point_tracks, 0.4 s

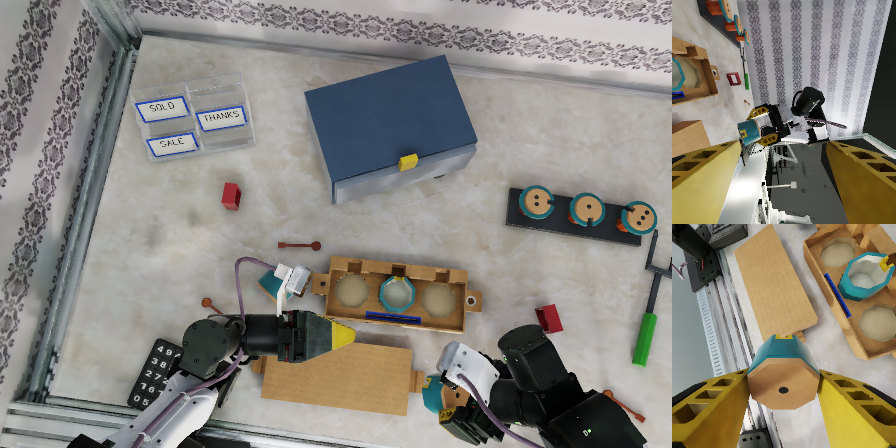R 175 253 785, -54 18 82, 48 -74 47, 58. L 15 153 728, 100 -1 -5, -5 -18 -98, 81. Camera 946, 0 -24 -97
0: (521.6, 403.2, 0.686)
1: (444.7, 419.5, 0.767)
2: (464.1, 372.4, 0.804)
10: (260.0, 335.4, 0.734)
11: (345.7, 336.3, 0.679)
12: (347.8, 334.6, 0.778)

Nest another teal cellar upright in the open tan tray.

0: (526.2, 382.0, 0.665)
1: (431.7, 384.5, 0.715)
2: (437.7, 361.1, 0.738)
10: (260.1, 335.4, 0.734)
11: (345.7, 336.3, 0.678)
12: (347.9, 334.6, 0.778)
